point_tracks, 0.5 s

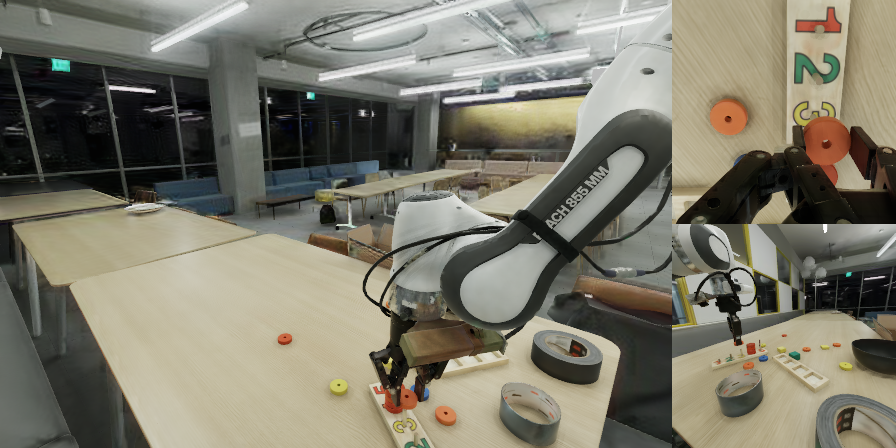R 121 289 551, -1 96 28, -97 6 -25, 35. Camera 500, -2 -97 -25
0: (412.7, 333.4, 0.518)
1: (422.3, 391.9, 0.558)
2: (392.4, 398.3, 0.544)

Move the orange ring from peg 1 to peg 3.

0: (409.7, 338.9, 0.528)
1: (412.4, 399.3, 0.560)
2: (401.6, 402.0, 0.555)
